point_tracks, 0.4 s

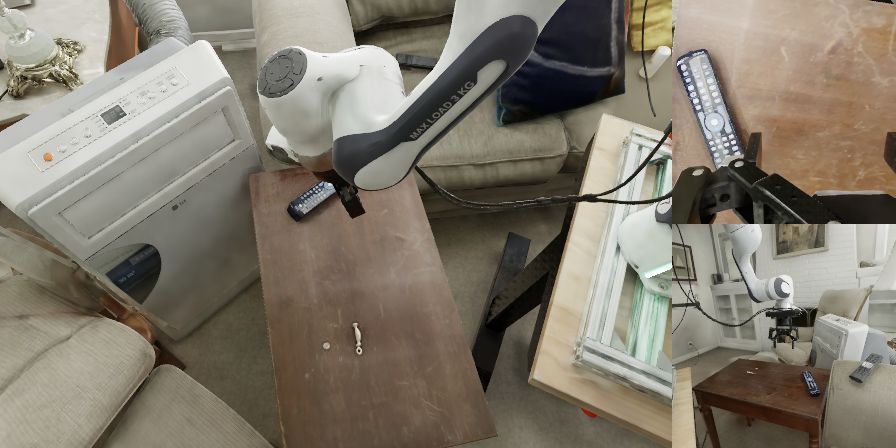R 27 -60 820, 27 34 90, 34 84 -42, 84. Camera 890, 0 -45 -89
0: (332.4, 162.5, 0.711)
1: (340.7, 170.4, 0.841)
2: (360.3, 215.2, 0.798)

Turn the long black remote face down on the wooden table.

0: (304.2, 168.0, 0.760)
1: (312.9, 172.9, 0.891)
2: (337.2, 212.4, 0.850)
